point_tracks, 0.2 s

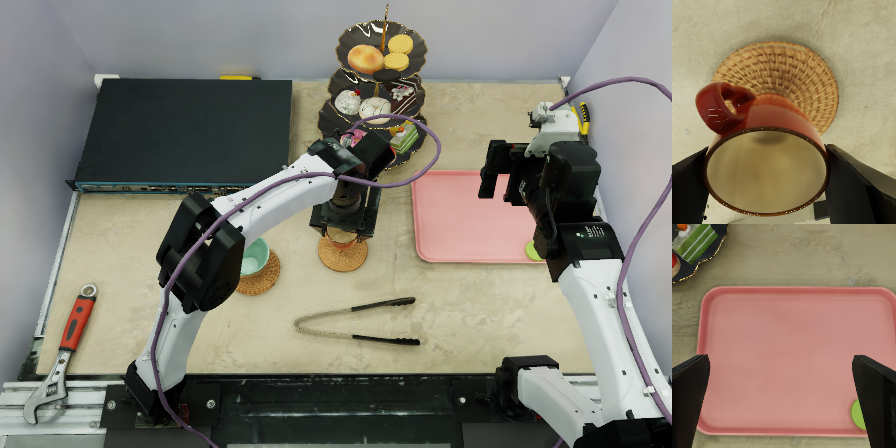R 297 -88 861, -1 -59 81, 100 0 1, 87. L 14 12 991, 5 24 97, 98 18 -9, 63. Camera 954, 1 -47 -88
0: (536.5, 211.9, 0.764)
1: (481.4, 171.2, 0.860)
2: (545.0, 171.4, 0.862)
10: (340.5, 214.1, 0.875)
11: (364.2, 234.0, 0.987)
12: (322.1, 226.5, 0.995)

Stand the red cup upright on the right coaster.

0: (536.4, 211.9, 0.764)
1: (481.3, 171.2, 0.860)
2: (545.1, 171.3, 0.861)
10: (342.3, 221.3, 0.892)
11: (362.5, 240.5, 1.006)
12: (324.3, 232.9, 1.012)
